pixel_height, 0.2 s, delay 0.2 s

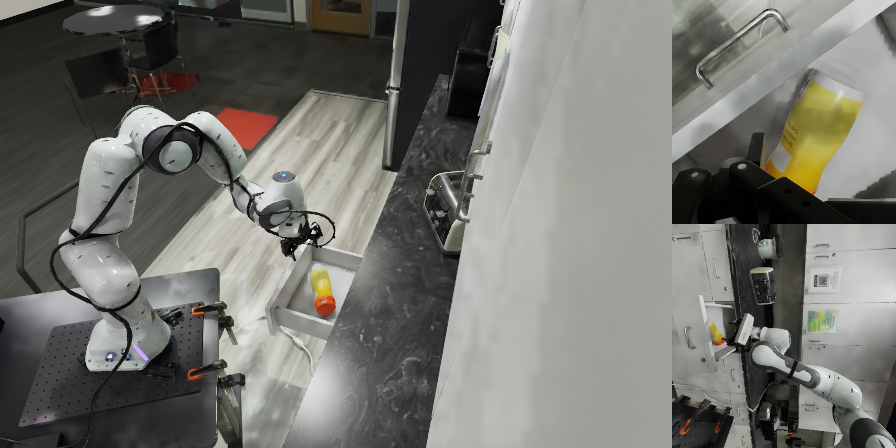R -108 1038 976, 12 99 3, 82 -12 56, 88. Camera 1050, 0 68 74, 100 0 0

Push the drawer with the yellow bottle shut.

R298252029490494497500
